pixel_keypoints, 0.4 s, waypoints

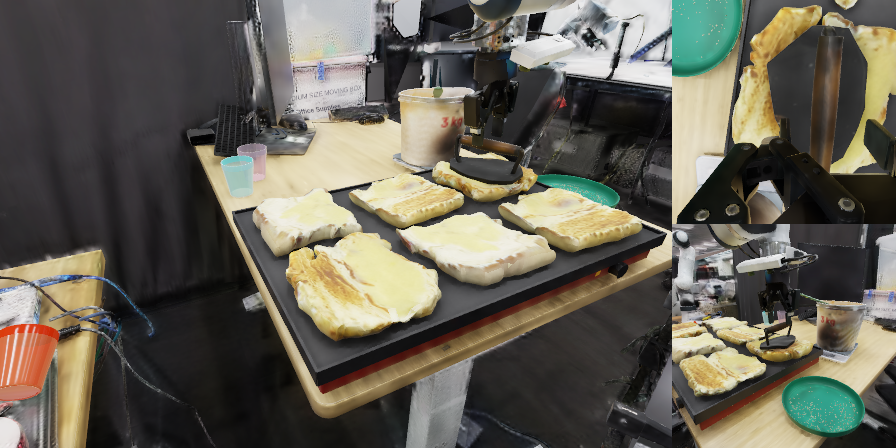R 304 -174 766, 10 85 51, -78 38 -49, 62. Camera 382, -2 -87 -48

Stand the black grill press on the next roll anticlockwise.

R655300517654385506642395534
